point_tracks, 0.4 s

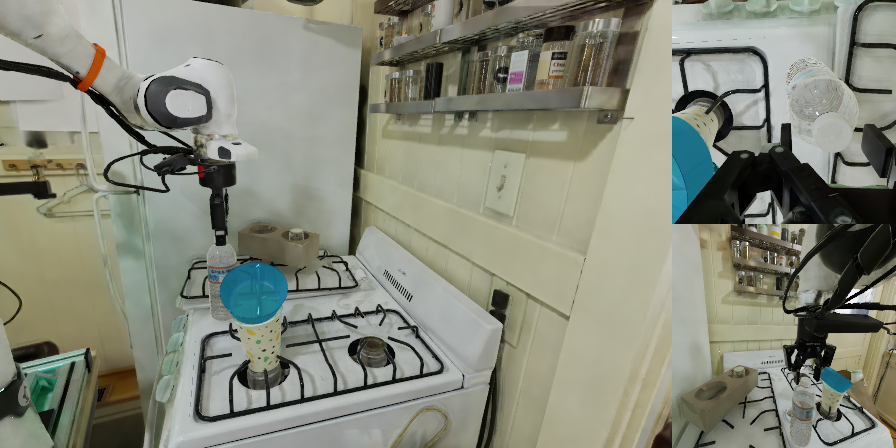R -248 28 732, -5 95 30, -26 -30 92, 55. Camera 482, 5 -95 -30
0: (218.8, 182.4, 0.697)
1: (220.8, 243.1, 0.698)
2: (222.7, 231.5, 0.767)

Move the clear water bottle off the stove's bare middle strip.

0: (218.2, 185.6, 0.702)
1: (220.2, 245.8, 0.704)
2: (222.2, 234.0, 0.773)
